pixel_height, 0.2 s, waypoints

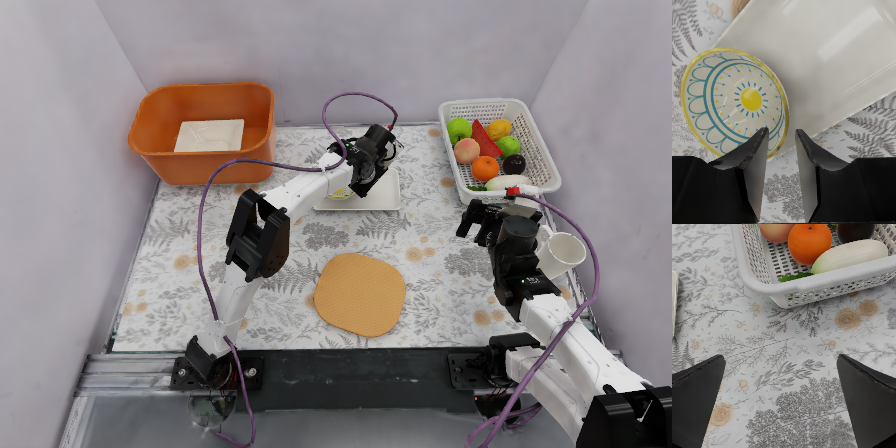R 331 709 439, 15 30 94, 98 9 -18, 91. L 36 762 580, 12 83 55, 73 31 -61, 24. Camera 852, -2 86 52, 100 2 0

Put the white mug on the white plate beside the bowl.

R486218143 L357184099501500499501
